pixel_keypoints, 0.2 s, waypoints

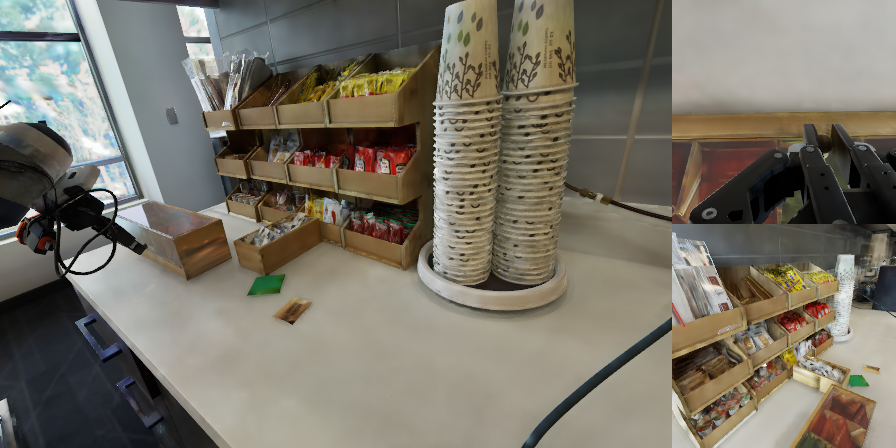R -462 55 759, 41 60 69, -78 -16 61, 17. Camera 329, -12 -92 -38

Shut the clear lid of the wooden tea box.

R232498447286551455282548442
